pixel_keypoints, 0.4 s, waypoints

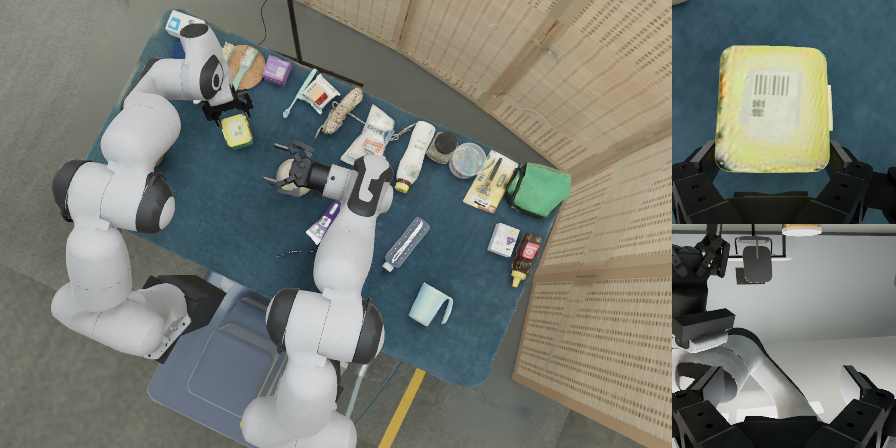R -171 -164 1214, -95 -30 -6, -29 95 -11, 85. L -308 -315 1386, 9 45 89, -95 30 -5, 74. Camera 1405, 0 -11 -99

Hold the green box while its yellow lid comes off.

L368323495387365497396342497
